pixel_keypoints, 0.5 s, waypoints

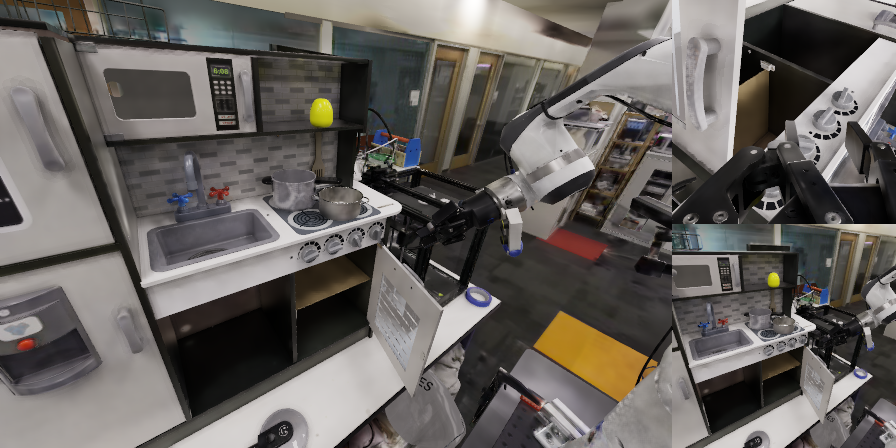R 212 34 662, -87 47 16, -43 -54 -72, 40. Camera 859, 5 -88 -48

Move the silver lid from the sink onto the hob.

R571436248538506317524505307
